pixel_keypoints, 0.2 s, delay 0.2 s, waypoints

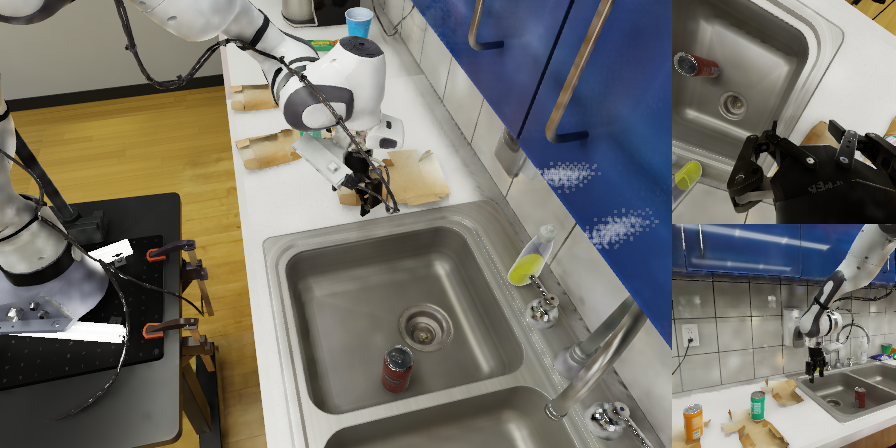R 31 -47 940, -2 66 75, -64 -59 50, 87. Camera 789, 0 -64 -77

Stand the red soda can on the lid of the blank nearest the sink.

R528453461545537466505491467
